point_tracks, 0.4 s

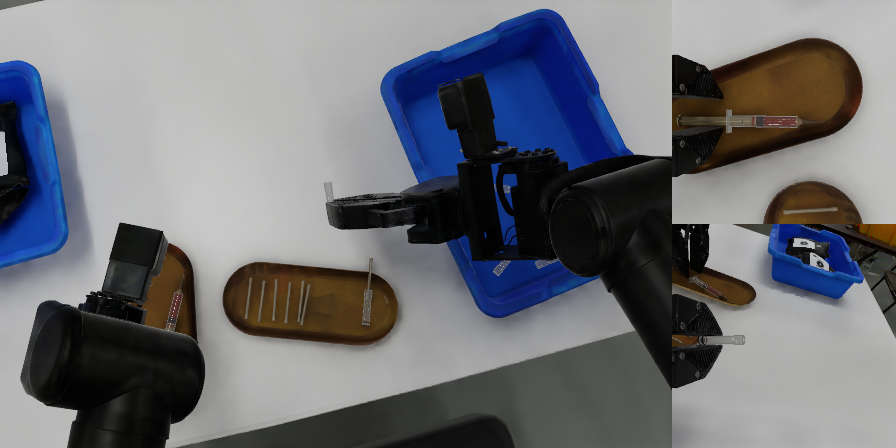R 5 -13 934, -76 2 65, 63 -26 73, 8. L -214 158 988, 0 19 98, 98 21 -4, 26. Camera 1021, 0 -19 -98
0: (430.4, 208.7, 0.855)
1: (332.6, 215.0, 0.923)
2: (348.4, 208.7, 0.944)
10: (128.4, 355.3, 0.870)
11: (172.2, 363.2, 0.987)
12: (134.4, 354.6, 0.989)

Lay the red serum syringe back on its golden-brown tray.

0: (430.8, 208.4, 0.855)
1: (335.2, 213.5, 0.926)
2: (346.5, 209.1, 0.941)
10: (126.2, 355.4, 0.862)
11: (171.4, 363.4, 0.979)
12: (132.1, 354.5, 0.981)
